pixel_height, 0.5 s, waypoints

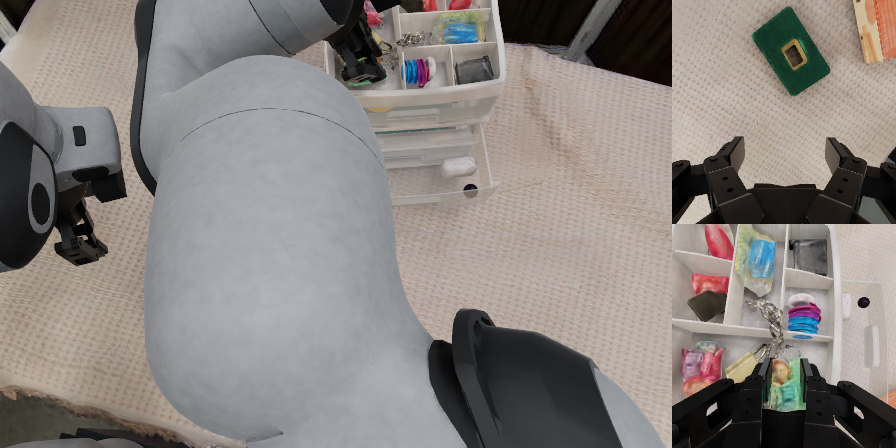R 43 629 432, 42 91 5, 13 -1 -99, 24. L -293 692 250, 0 100 0, 26 0 -96, 71. Camera 843, 0 94 33, 100 0 0

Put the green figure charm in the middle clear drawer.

R376047258500489502476 L092220151500500500499
